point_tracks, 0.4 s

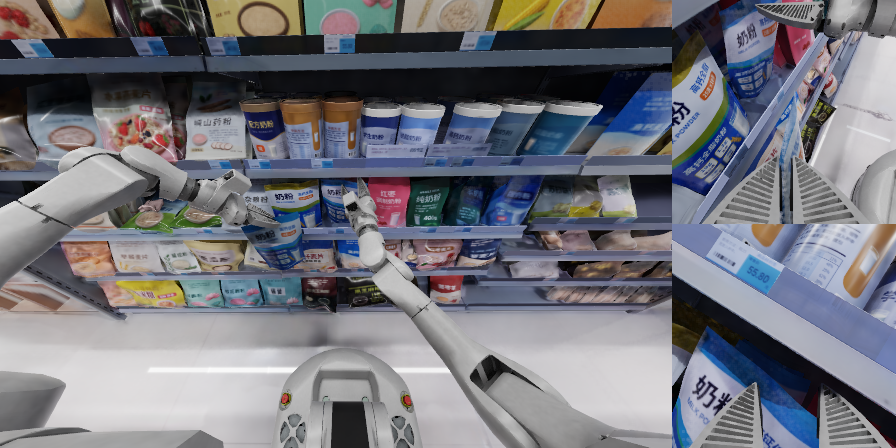R 59 -155 723, -15 -74 66, 84 -44 -31, 58. L -206 -5 637, 57 31 76, 45 65 -61, 9. Base. Camera 618, -1 -75 -67
0: (358.4, 204.8, 0.644)
1: (342.8, 188.9, 0.735)
2: (360.3, 178.5, 0.711)
10: (241.4, 209.7, 0.546)
11: (276.3, 225.5, 0.628)
12: (274.1, 219.9, 0.646)
base: (0.000, 0.000, 0.000)

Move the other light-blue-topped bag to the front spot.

0: (350.9, 203.7, 0.667)
1: (340.8, 185.0, 0.756)
2: (360.8, 177.4, 0.721)
10: (241.3, 209.7, 0.546)
11: (275.9, 224.6, 0.631)
12: (274.4, 220.8, 0.643)
